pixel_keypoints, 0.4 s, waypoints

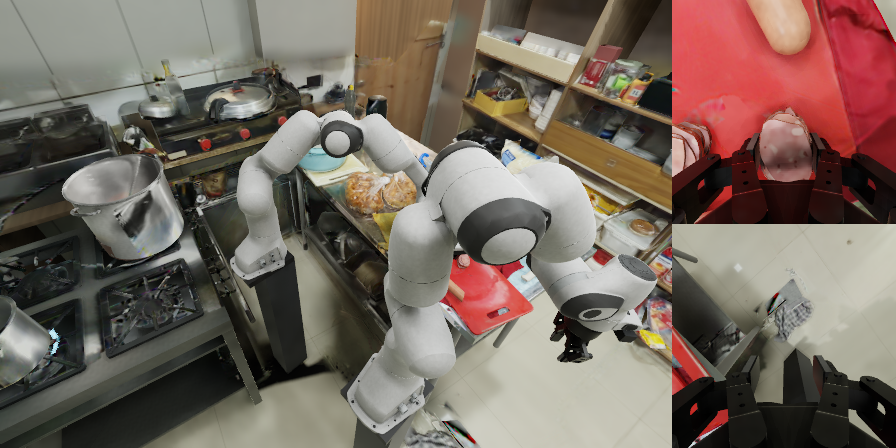R 592 326 857, 0 74 68, -14 67 -73, 48. L 399 150 1239, 0 74 67, -100 4 -5, 42. Camera 976, 0 -74 -67

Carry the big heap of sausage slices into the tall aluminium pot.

R745647500 L613510474596546476614545476
